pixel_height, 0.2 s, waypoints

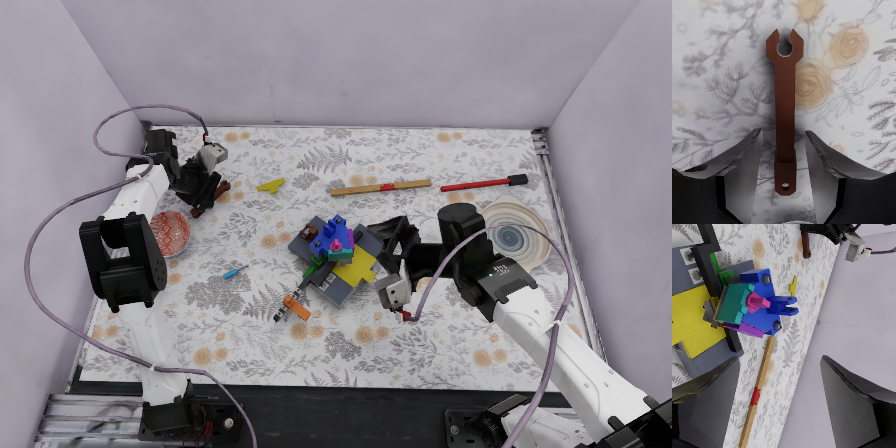R 72 688 307, -86 46 23, -31 -82 48, 65. L -339 885 529, 29 87 39, 79 1 -61, 35. Camera 909, 0 89 46, 100 0 0

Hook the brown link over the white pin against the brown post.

R376246221500500500499 L206200023499500500501
